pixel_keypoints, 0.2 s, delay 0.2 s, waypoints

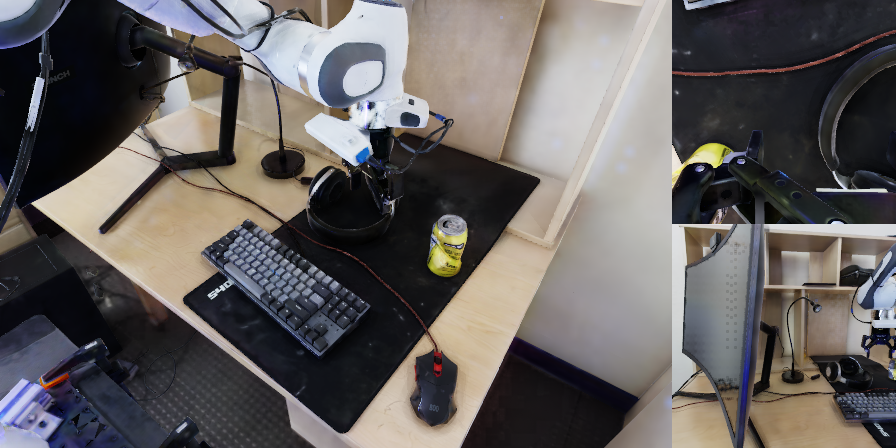R 64 -45 806, 0 78 63, -56 -52 64, 88. Camera 638, -2 -75 -66

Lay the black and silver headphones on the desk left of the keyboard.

R544387559555485559526444556
